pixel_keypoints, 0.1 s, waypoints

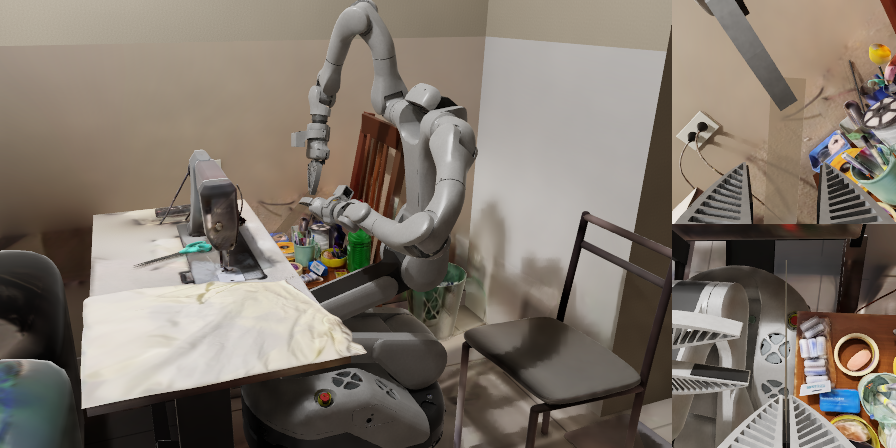R -84 -117 2141, -10 99 6, -45 -9 89, 2. L -95 -58 2079, -45 -10 89, 69 59 41, 56. Camera 974, 0 -94 -34

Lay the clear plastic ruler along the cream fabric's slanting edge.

R480401500477451502475451498 L486478508478486508462461507
